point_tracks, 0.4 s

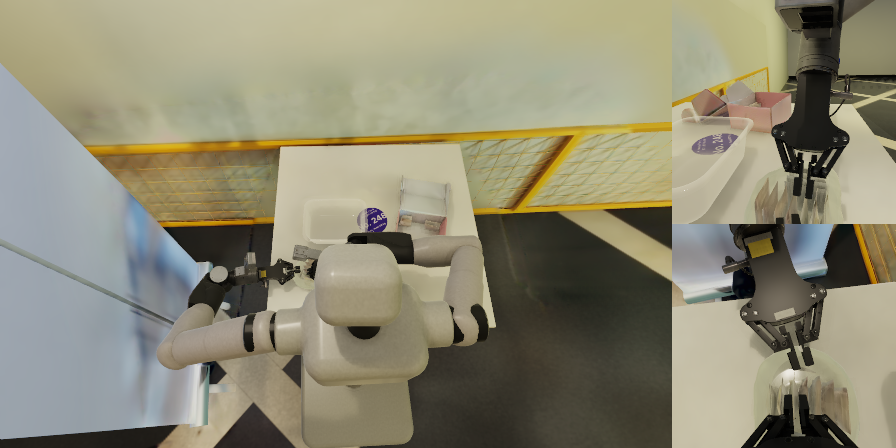R -91 168 1281, -56 30 77, 14 -88 45, 5. L -137 161 1296, 97 -10 22, 19 88 -45, 7. Camera 1290, -2 -46 -89
0: (328.8, 264.4, 1.189)
1: (309.4, 275.2, 1.275)
2: (310.6, 268.5, 1.286)
10: (263.1, 273.8, 1.270)
11: (298.0, 273.1, 1.290)
12: (296.9, 266.1, 1.302)

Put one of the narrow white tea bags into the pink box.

0: (328.3, 265.1, 1.195)
1: (309.1, 275.9, 1.282)
2: (310.3, 269.2, 1.293)
10: (262.9, 274.5, 1.271)
11: (297.7, 274.0, 1.292)
12: (296.7, 266.9, 1.304)
